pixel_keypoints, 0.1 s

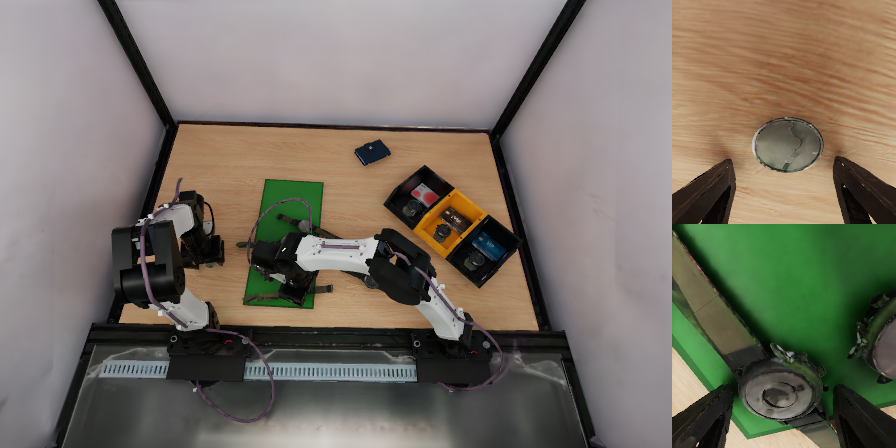R -95 182 994, -1 51 86, 38 -80 47, 60. L -353 110 1028, -2 55 83, 98 -14 12, 59. Camera 972, 3 -50 -87

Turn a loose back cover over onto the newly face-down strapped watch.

R459567467456615469470572474 L360514485386544489360549489
